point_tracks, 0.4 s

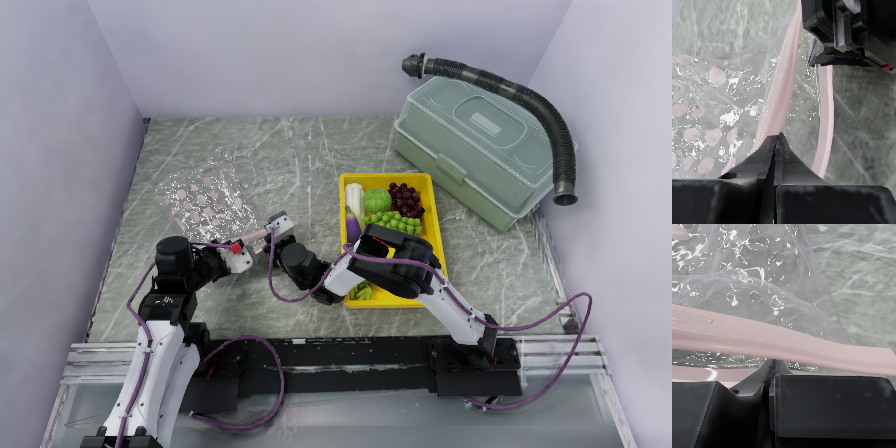R -176 38 1043, -62 -58 53, 78 -51 35, 0. L -240 51 935, 49 -43 76, 46 86 20, 1. Camera 942, 1 -51 -86
0: (293.4, 269.0, 0.980)
1: (263.8, 241.0, 1.040)
2: (270.4, 236.9, 1.047)
10: (191.8, 273.8, 0.844)
11: (233.8, 250.2, 0.937)
12: (228.9, 242.3, 0.933)

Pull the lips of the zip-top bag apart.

0: (296.2, 270.4, 0.993)
1: (267.8, 244.2, 1.059)
2: (274.3, 240.0, 1.065)
10: (191.5, 273.4, 0.844)
11: (233.4, 248.9, 0.936)
12: (228.9, 241.5, 0.931)
